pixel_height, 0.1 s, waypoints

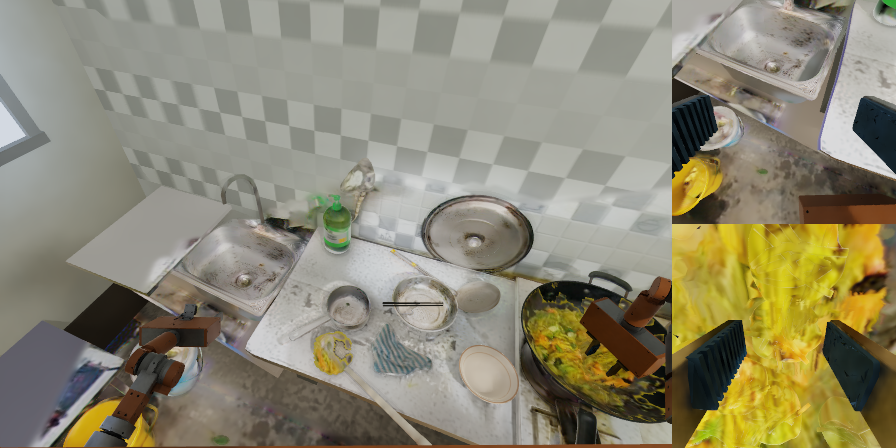R 689 835 347, 10 99 -10, 26 -12 -96, 51. L -375 813 461, 1 69 72, 100 0 -2, 88. Base. Camera 1017, 0 70 72, 100 0 0

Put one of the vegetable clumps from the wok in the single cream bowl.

R601362177500500499499 L203317204500500500500 B500500500
